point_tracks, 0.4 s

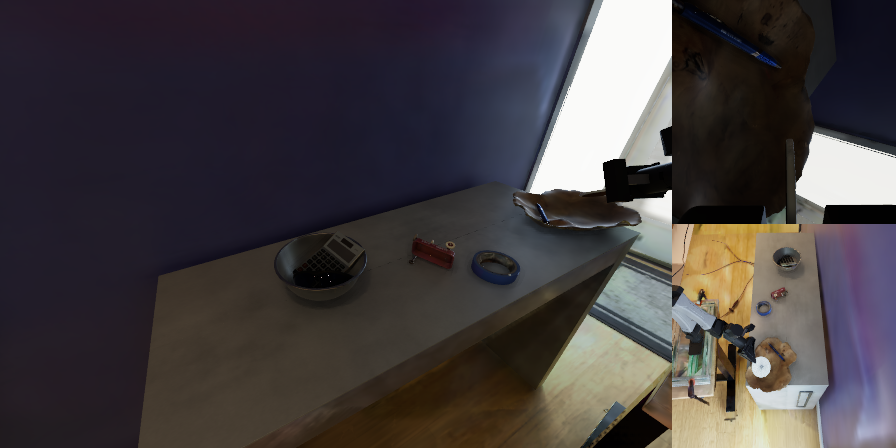R 733 -89 690, 1 8 100, -4 -100 8, 6. Camera 431, -3 -86 -51
0: (683.4, 177.1, 0.570)
1: (624.3, 193.9, 0.689)
2: (623.1, 184.1, 0.691)

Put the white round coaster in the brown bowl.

0: (662.8, 192.4, 0.615)
1: (608.9, 202.2, 0.734)
2: (608.4, 194.9, 0.735)
